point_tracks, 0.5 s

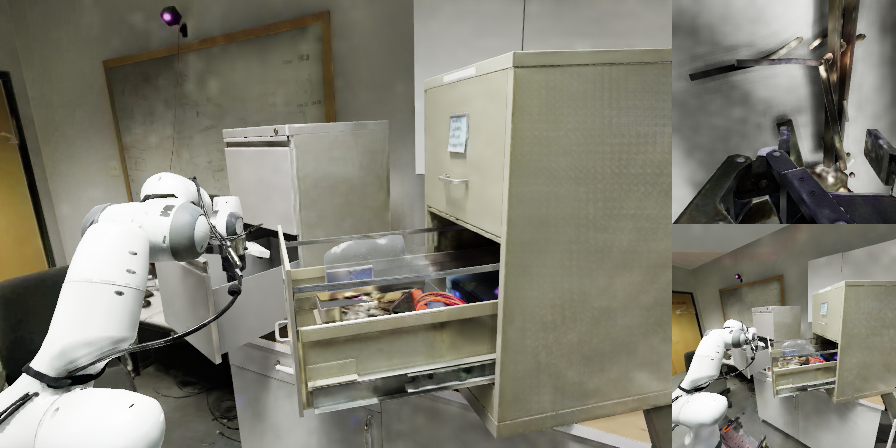R -312 253 1255, 5 98 21, 50 15 -85, 55. Camera 662, -6 -97 -24
0: (234.6, 267.3, 1.230)
1: (235.4, 299.2, 1.287)
2: (242.1, 306.9, 1.223)

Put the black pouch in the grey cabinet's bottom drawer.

0: (229.7, 251.7, 1.211)
1: (230.9, 284.6, 1.270)
2: (236.6, 292.0, 1.204)
